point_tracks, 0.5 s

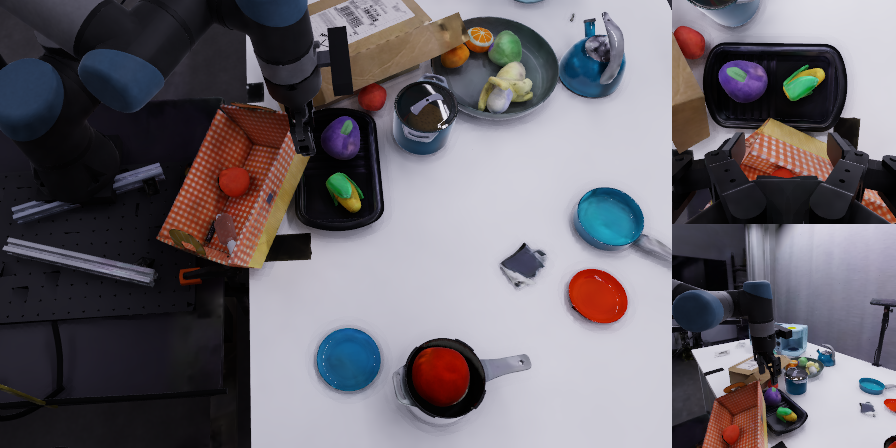R -45 -147 896, 10 39 91, 8 91 -40, 72. Camera 926, -1 -45 -89
0: (293.4, 78.3, 0.786)
1: (304.6, 102.0, 0.914)
2: (308.2, 153.4, 0.877)

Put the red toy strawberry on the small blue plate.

0: (194.1, 111.0, 0.848)
1: (234.3, 129.5, 0.971)
2: (213.8, 178.1, 0.940)
